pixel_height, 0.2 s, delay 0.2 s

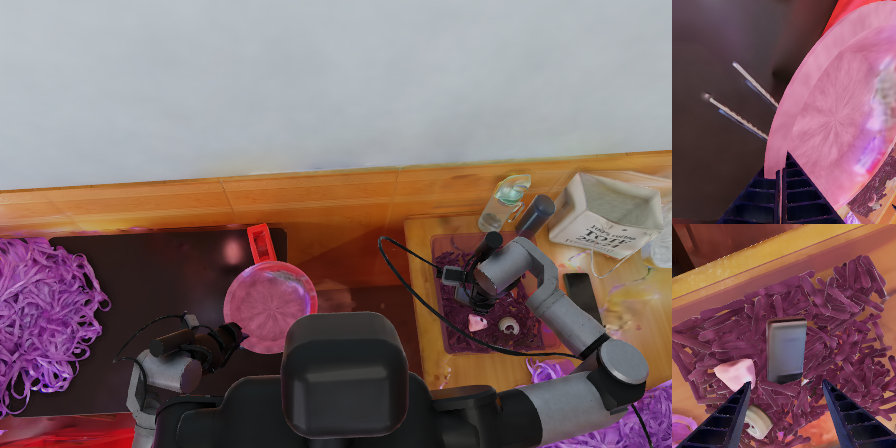R 356 1212 359, -3 100 8, 25 -7 96, 64. L -226 1231 254, 35 83 44, 52 -56 64, 4. Camera 1331, 0 91 42, 100 0 0

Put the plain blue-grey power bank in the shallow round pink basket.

R476294119500500500499 L271330095500521500496
